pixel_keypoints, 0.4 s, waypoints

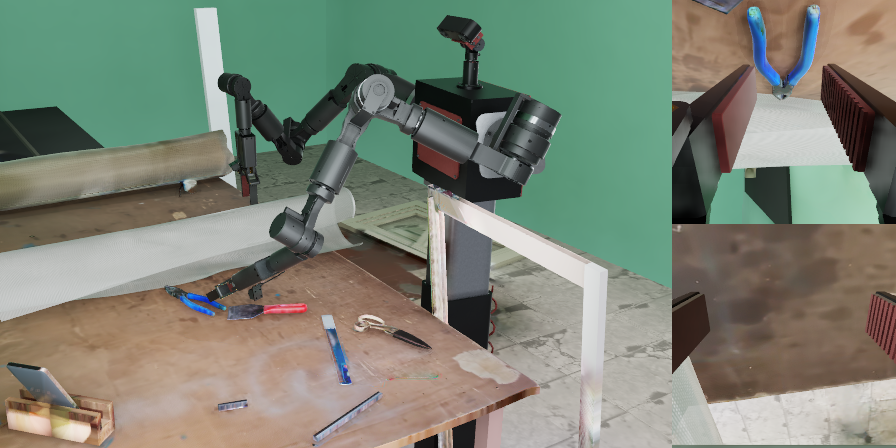R -267 -70 2336, 3 93 37, -36 -33 87, 86. L -283 167 1822, -65 35 68, -62 27 -74, 40. Camera 842, 0 -94 -34

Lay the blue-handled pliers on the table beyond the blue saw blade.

R412412500419475500410460500 L393577525355617516385596531
